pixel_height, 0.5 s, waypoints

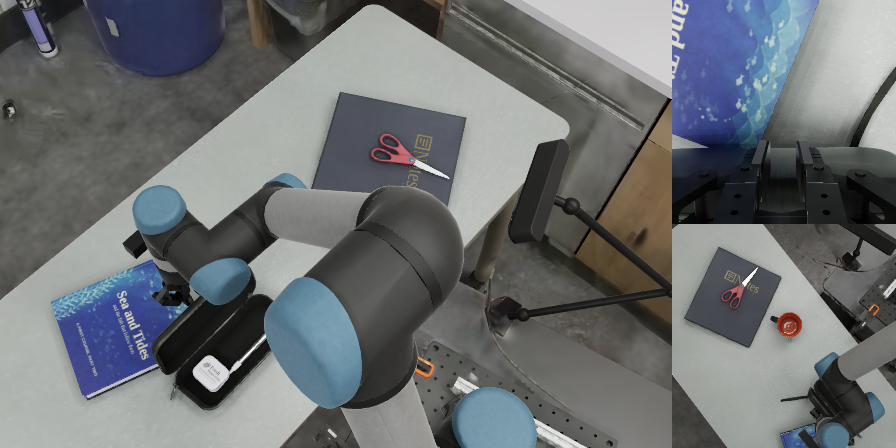R -254 1176 551, 0 100 0, 65 0 76, 18. Camera 1304, 0 86 51, 100 0 0

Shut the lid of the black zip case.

R204302134500500500500
